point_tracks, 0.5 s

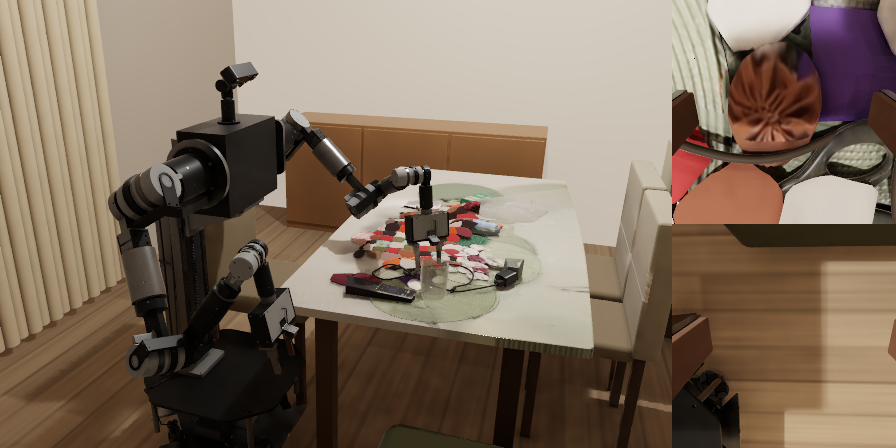R -128 337 1470, 20 94 29, -35 34 -87, 74. L 305 127 1956, 6 98 19, -91 14 -38, 74. Camera 839, 0 -94 -34
0: (273.1, 316.7, 1.435)
1: (292.2, 349.7, 1.511)
2: (276.1, 370.3, 1.429)
10: (427.0, 226.9, 1.932)
11: (416.0, 264.7, 1.938)
12: (440.3, 260.1, 1.974)

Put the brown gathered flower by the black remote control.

0: (273.1, 316.7, 1.435)
1: (292.2, 349.7, 1.511)
2: (276.2, 370.3, 1.429)
10: (427.7, 232.8, 1.940)
11: (416.5, 270.1, 1.949)
12: (440.3, 265.4, 1.984)
